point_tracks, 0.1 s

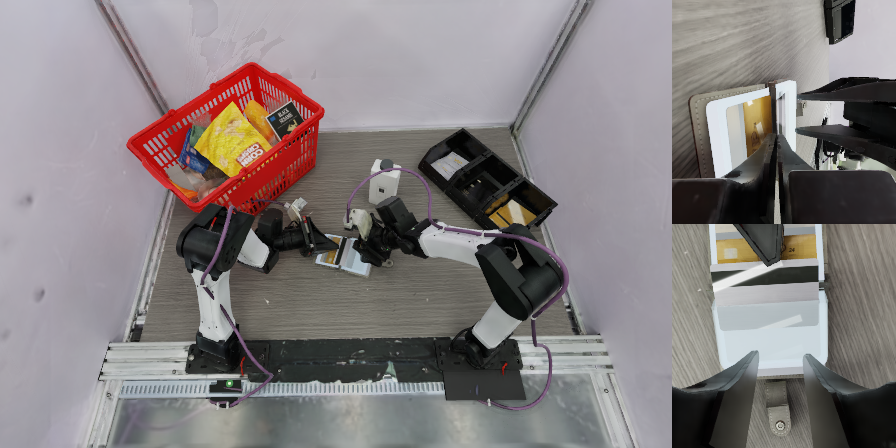R 83 77 1013, -61 18 77, 34 -82 45, 39. L -8 58 1033, 91 -15 39, 32 -38 -87, 0. Camera 952, -3 -50 -86
0: (398.2, 246.2, 0.920)
1: (362.7, 261.3, 1.000)
2: (369.2, 242.8, 1.027)
10: (292.5, 252.1, 0.986)
11: (334.4, 243.3, 1.024)
12: (332.1, 245.6, 1.042)

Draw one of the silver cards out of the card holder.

0: (399.4, 247.7, 0.921)
1: (364.9, 263.5, 1.002)
2: (371.6, 245.1, 1.030)
10: (287.9, 248.4, 0.986)
11: (328.8, 238.0, 1.031)
12: (326.4, 240.3, 1.048)
